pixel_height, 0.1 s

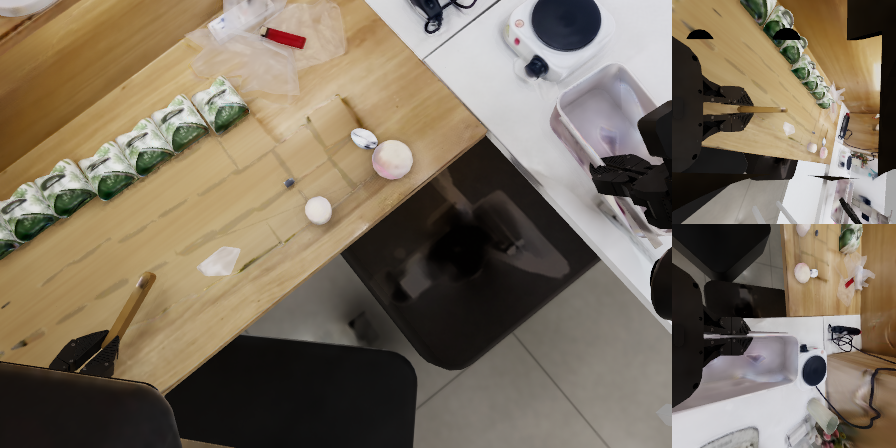R 326 770 237, -21 87 45, 84 -7 53, 3. L -394 794 -7, 33 71 62, 88 0 -47, 14. Camera 855, -7 98 21, 100 7 0

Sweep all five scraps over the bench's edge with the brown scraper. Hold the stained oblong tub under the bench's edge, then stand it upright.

R590179084499489501497 L109341060500503500486
